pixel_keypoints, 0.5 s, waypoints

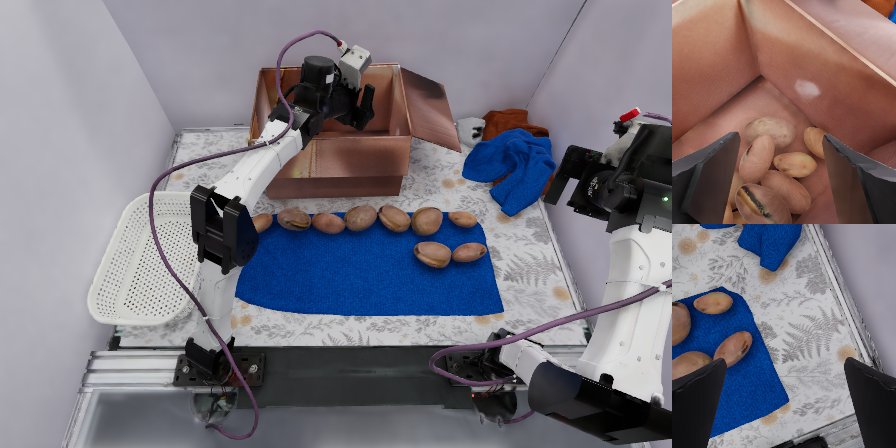R 445 -46 650, 30 -25 92, 92 32 -21, 84. L 60 -282 844, 64 -44 63, 74 57 -36, 62. Camera 852, -2 -51 -86

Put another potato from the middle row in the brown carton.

R765484500708449501771477499 L492339493540332489511307492
